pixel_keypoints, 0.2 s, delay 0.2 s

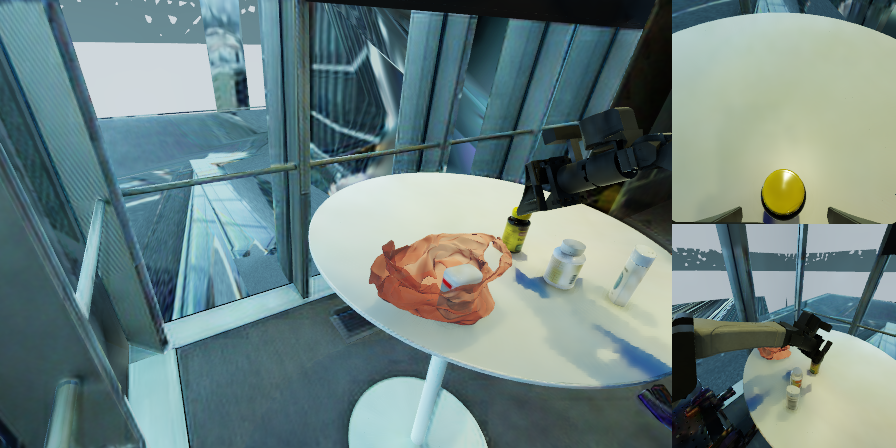R 444 -31 722, -27 15 95, 94 -15 30, 73. Camera 440, 2 -87 -49

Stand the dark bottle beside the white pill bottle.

R744482526676501523707493522
